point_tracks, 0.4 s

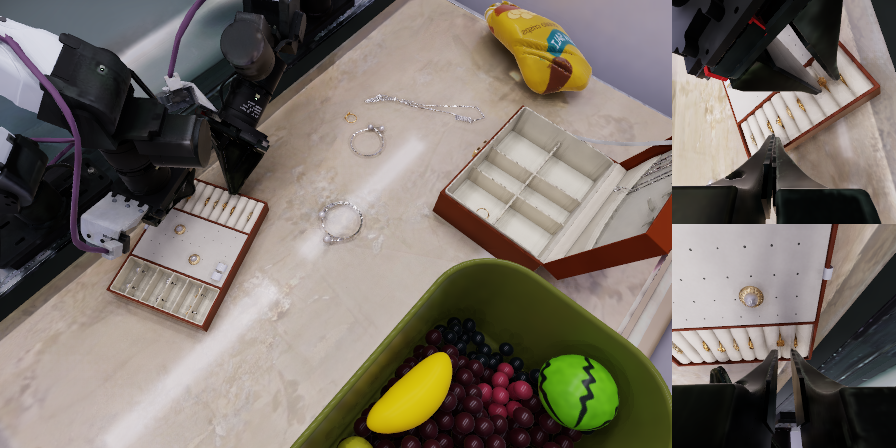R -233 -50 673, -3 45 89, -93 -35 14, 12. L -160 -60 672, -46 89 5, -52 -31 79, 0. Camera 622, 0 -45 -89
0: (155.8, 142.8, 0.566)
1: (191.6, 194.7, 0.670)
2: (172.9, 187.5, 0.675)
10: (266.3, 113.2, 0.667)
11: (228.4, 182.7, 0.680)
12: (232.8, 185.9, 0.664)

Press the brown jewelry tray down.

0: (156.6, 147.9, 0.567)
1: (193.7, 198.8, 0.672)
2: (174.9, 191.9, 0.677)
10: (266.5, 114.4, 0.668)
11: (228.6, 183.8, 0.681)
12: (233.0, 186.9, 0.665)
